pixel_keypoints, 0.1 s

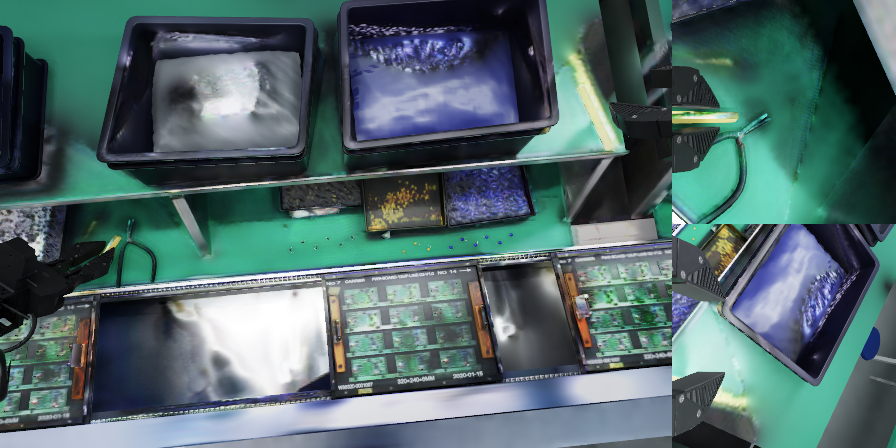R 376 -162 561, -36 -31 88, 78 -62 10, 68. L -459 55 883, 30 -37 88, 84 54 -6, 18. Camera 997, 0 -34 -94

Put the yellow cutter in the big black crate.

R885317500772340499823276500 L217584500273546501266537500
